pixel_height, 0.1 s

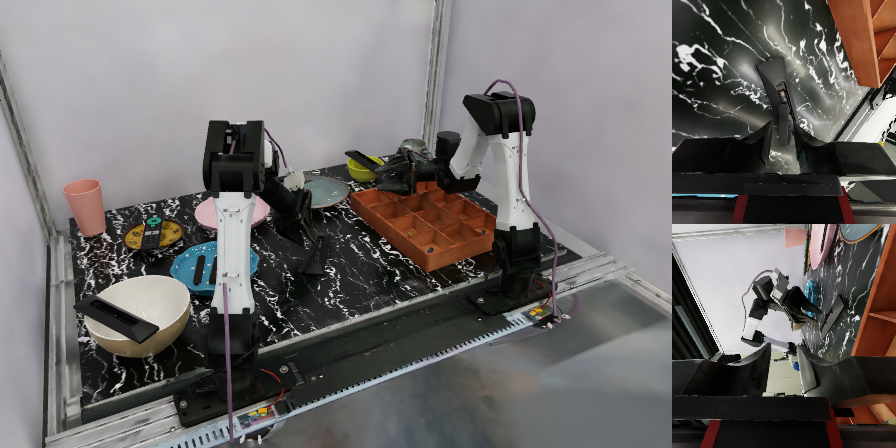R 111 553 1161, -100 1 -8, 1 100 -2, 40. L -71 658 1056, 59 78 22, 80 -50 -35, 30. Camera 705, 0 51 86, 100 0 0

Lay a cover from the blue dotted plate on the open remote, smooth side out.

R382179152500500500501 L308239042499501497499
